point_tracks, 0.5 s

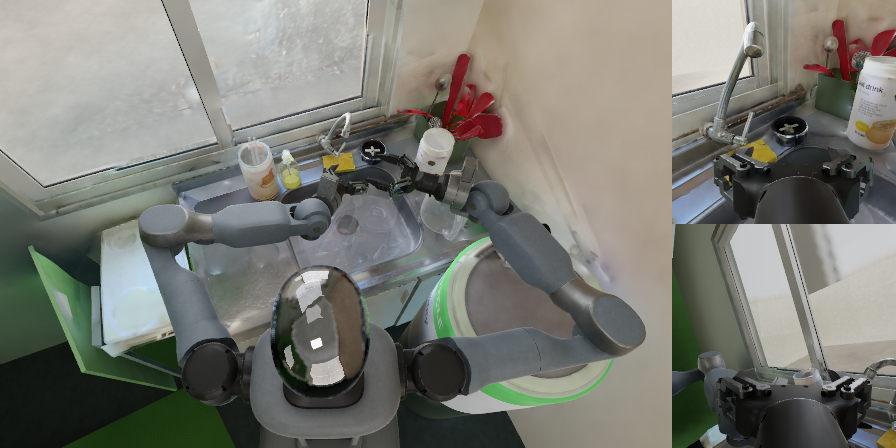R 85 -143 972, -95 -29 14, 31 -66 69, 103. L 56 -168 1235, 40 -51 76, 90 39 -20, 103. Camera 1119, 1 -47 -88
0: (417.2, 180.1, 0.955)
1: (363.9, 181.3, 0.930)
2: (376.0, 153.5, 1.014)
10: (338.9, 187.5, 1.144)
11: (371.5, 178.1, 1.223)
12: (336.2, 163.9, 1.248)

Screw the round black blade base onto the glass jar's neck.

0: (405.4, 170.6, 0.969)
1: (354.0, 174.7, 0.933)
2: (362.0, 147.4, 1.021)
10: (357.8, 182.3, 1.168)
11: (386.3, 171.8, 1.252)
12: (350.4, 160.4, 1.273)
